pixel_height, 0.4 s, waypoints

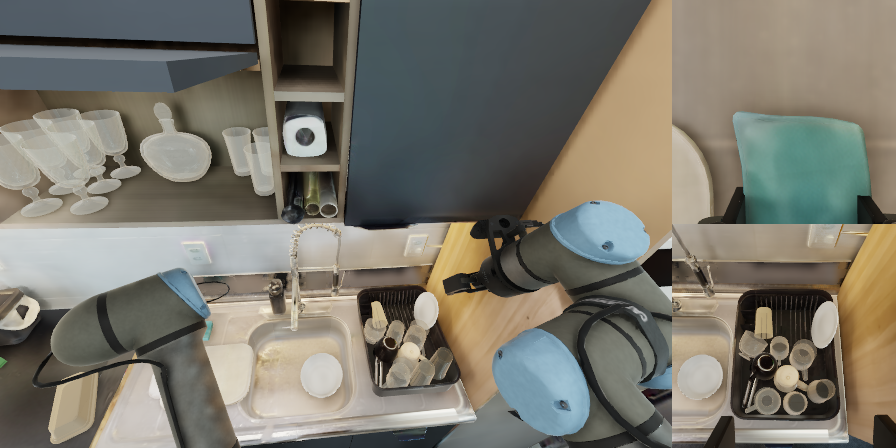R 304 463 361, -1 90 44, 99 -4 10, 88. L -524 1039 566, -14 99 -2, -11 0 99, 67. Camera 1183, 2 63 78, 100 -4 0

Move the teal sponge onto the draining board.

L196332139500500500459
